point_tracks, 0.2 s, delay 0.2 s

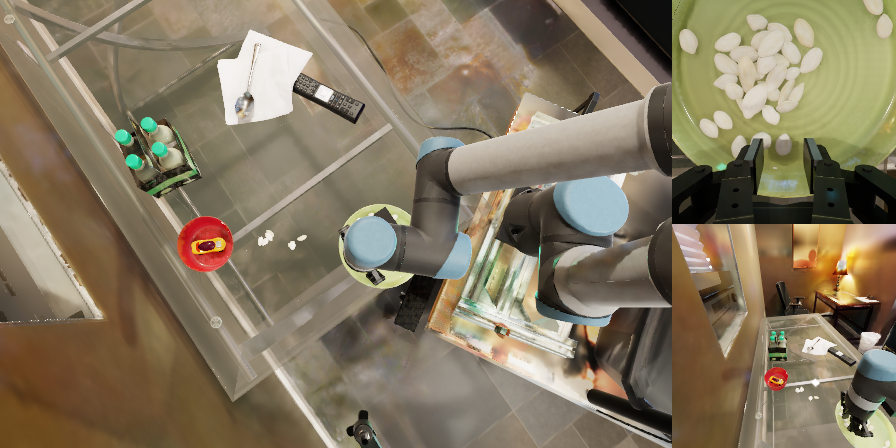R 51 74 941, 0 17 99, 56 82 -14, 29. Camera 975, 0 -17 -99
0: (363.1, 252.4, 0.823)
1: (353.2, 248.9, 0.945)
2: (366.1, 267.9, 0.938)

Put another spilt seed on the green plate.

0: (329.0, 243.7, 0.797)
1: (325.8, 240.1, 0.919)
2: (334.3, 262.0, 0.911)
